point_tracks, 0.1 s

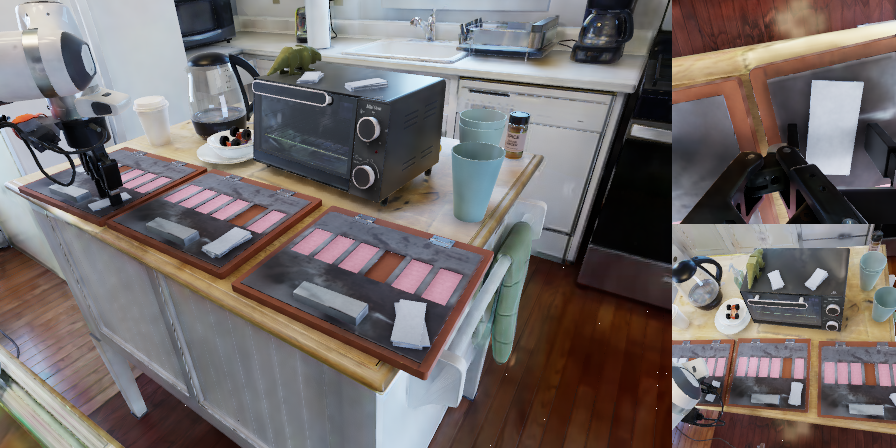R -457 -56 851, 4 85 52, -72 -34 60, 53. Camera 410, -3 -85 -52
0: (89.5, 139.7, 0.788)
1: (117.3, 202.1, 0.829)
2: (102.8, 191.1, 0.873)

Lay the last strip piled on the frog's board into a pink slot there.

0: (89.6, 139.6, 0.788)
1: (115.8, 201.5, 0.831)
2: (104.2, 191.5, 0.871)
